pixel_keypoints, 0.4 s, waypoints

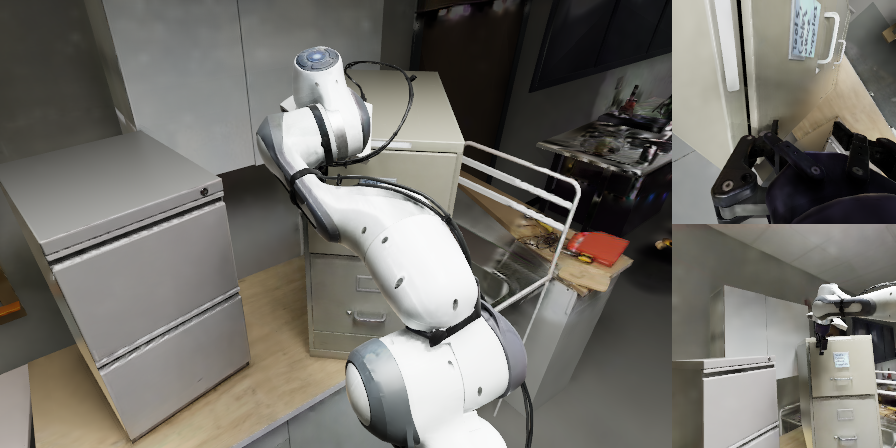R -33 -108 955, -1 44 90, -8 89 -44, 79. Camera 1116, 0 -84 -54

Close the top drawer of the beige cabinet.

R488377530489399525486448530
